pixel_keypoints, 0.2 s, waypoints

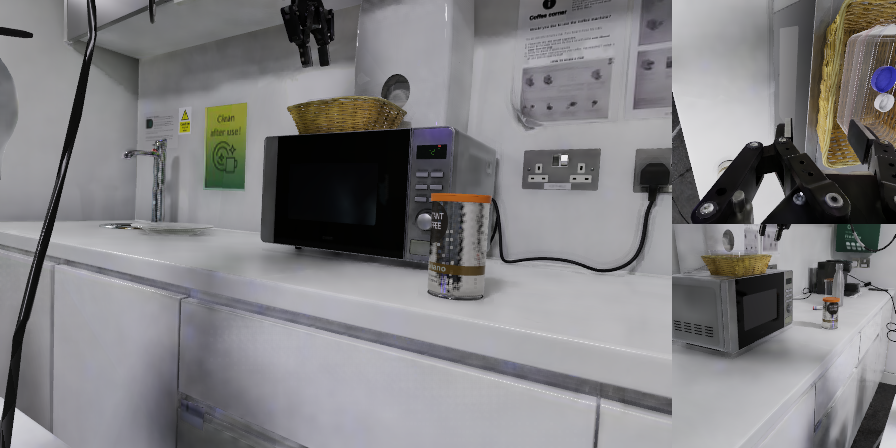R -38 -312 822, 14 95 29, 54 -32 77, 55. Camera 116, 5 -100 -5

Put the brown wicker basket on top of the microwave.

R464146488458249480487247502
